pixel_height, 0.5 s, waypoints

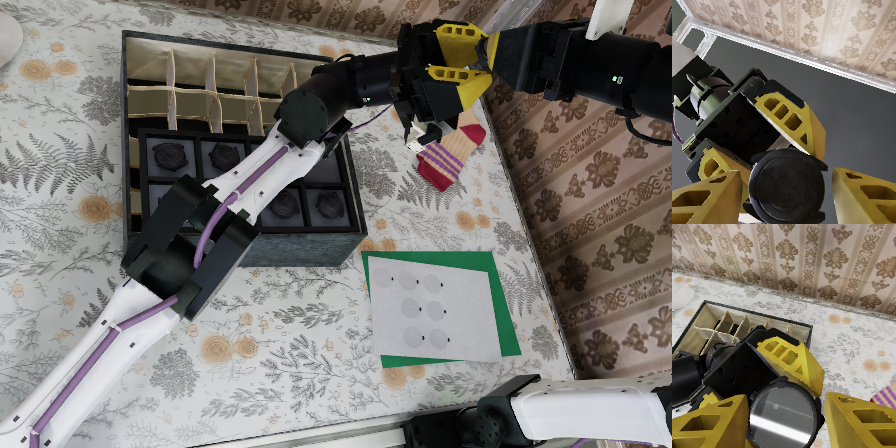R 311 304 410, -42 58 69, 86 3 50, 37. L 303 340 412, 67 -72 -18, 23 -3 97, 41. Camera 723, 33 82 46, 93 -38 0

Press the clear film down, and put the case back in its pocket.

R516047420502501502501 L481064380498500502485
